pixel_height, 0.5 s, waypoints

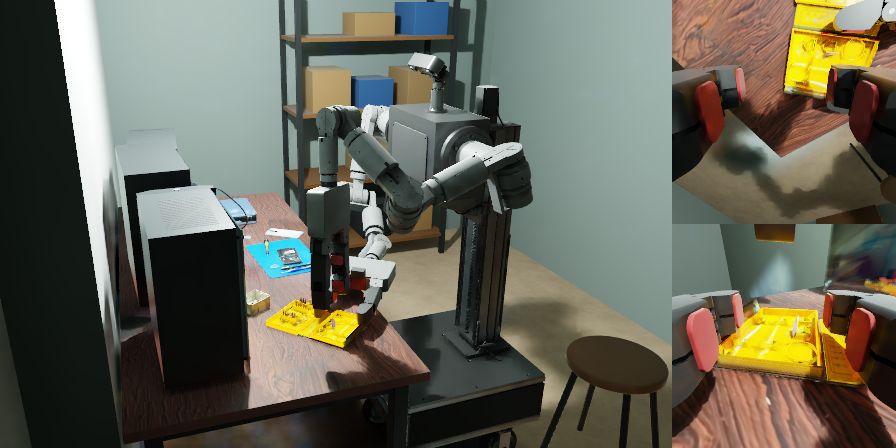R 11 804 1488, -33 9 -94, -94 1 33, 106. L -12 714 1412, 2 99 -14, 42 12 90, 106. Camera 852, 0 34 94, 100 0 0

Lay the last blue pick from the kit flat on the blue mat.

R333315049500500501499 L331296138
